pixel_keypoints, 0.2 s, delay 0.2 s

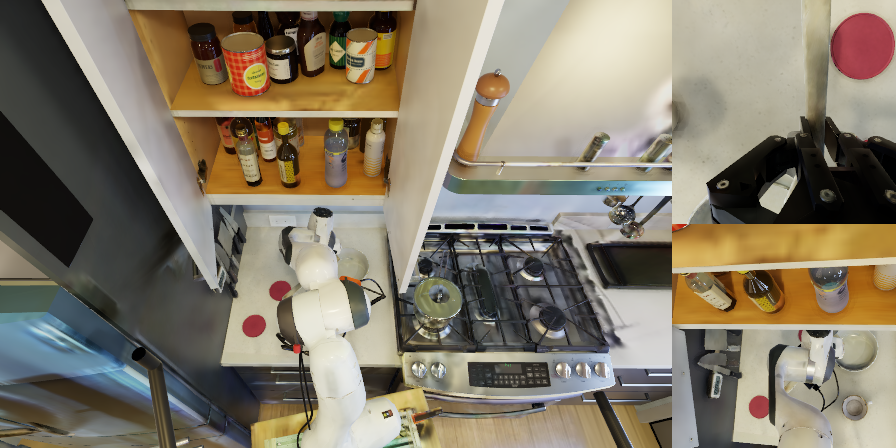R -103 206 1469, -17 72 67, -72 -55 41, 19. Camera 1407, 0 -60 -80

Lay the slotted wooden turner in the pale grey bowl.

R493538507490569510487564506
